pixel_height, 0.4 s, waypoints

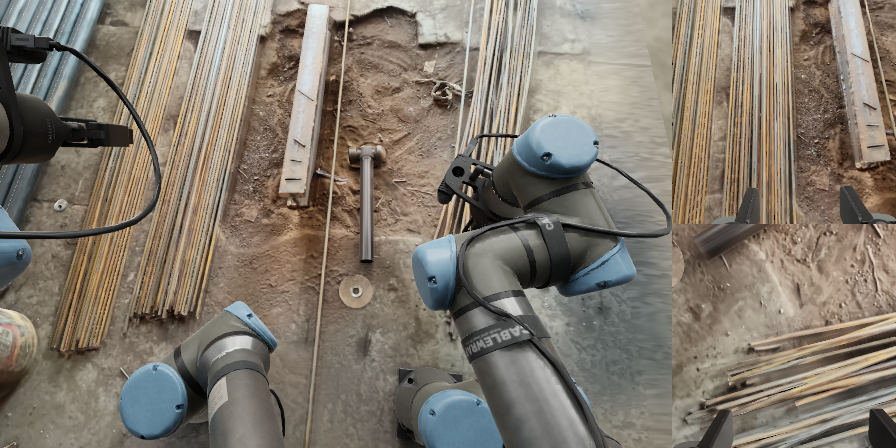R 241 653 188, 1 100 0, 52 0 85, 87. L -337 431 268, 6 88 48, 99 -2 -10, 56. Camera 848, -2 96 29, 100 2 0

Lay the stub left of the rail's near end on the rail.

R468229194500500500501 L127127356492548519501
